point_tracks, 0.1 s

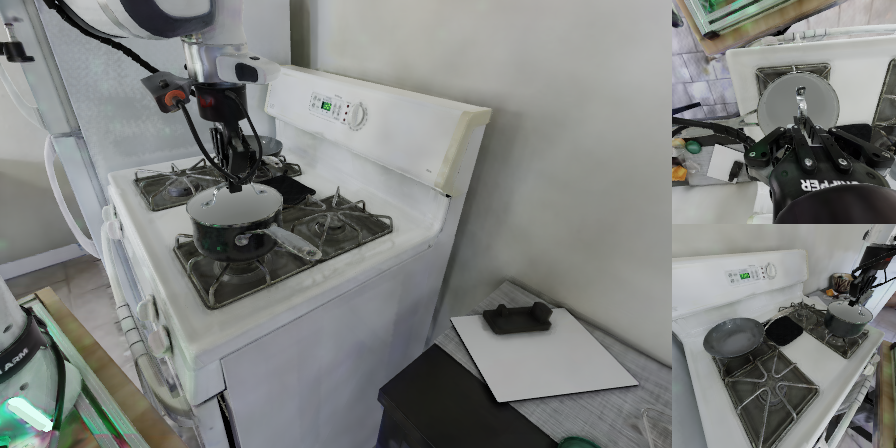R -181 -72 578, -4 85 52, -54 -46 70, 16. Camera 445, 4 -85 -53
0: (224.3, 113.4, 0.516)
1: (236.9, 187.2, 0.566)
2: (230.2, 179.6, 0.591)

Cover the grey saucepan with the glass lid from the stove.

0: (224.4, 113.5, 0.516)
1: (235.4, 185.6, 0.571)
2: (231.8, 181.3, 0.585)
